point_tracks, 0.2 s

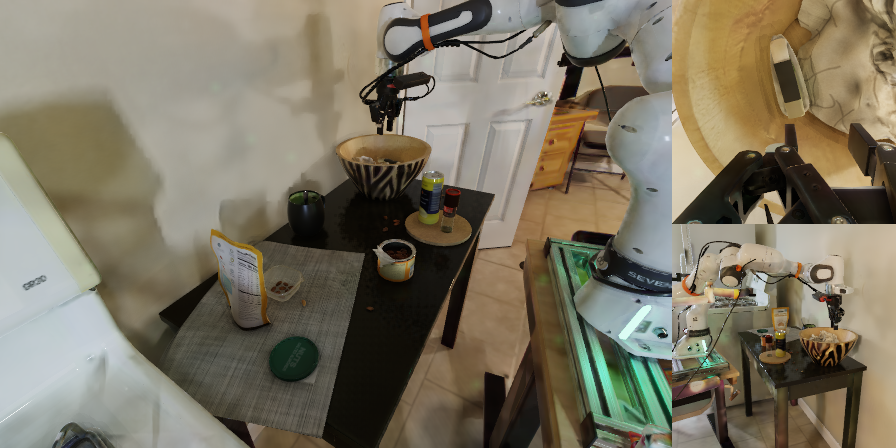R 163 -314 1079, 1 83 56, -74 38 -55, 44. Camera 508, -4 -85 -52
0: (387.7, 91.4, 1.013)
1: (391.2, 127.5, 1.097)
2: (378.5, 131.8, 1.061)

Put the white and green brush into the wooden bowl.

0: (385.0, 69.3, 0.946)
1: (390.0, 109.9, 1.028)
2: (376.2, 113.7, 0.991)
